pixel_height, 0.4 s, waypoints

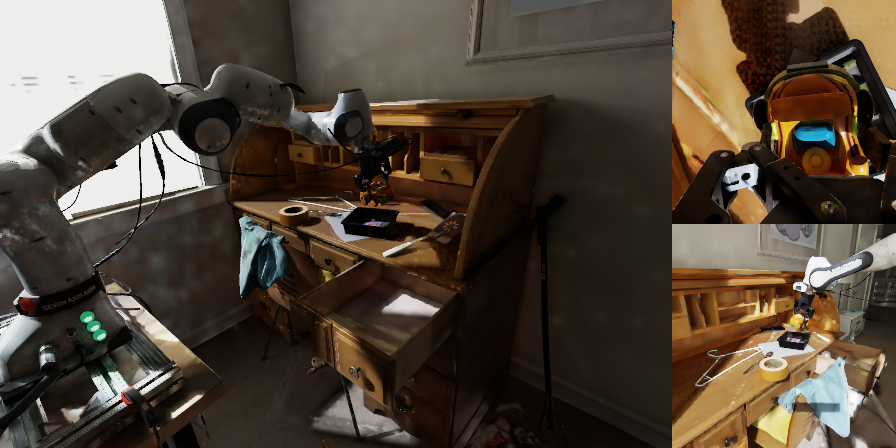R 120 332 1079, 23 95 19, -79 30 -53, 69. Camera 666, -3 38 93, 100 7 0

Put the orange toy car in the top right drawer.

R375190345501500501460
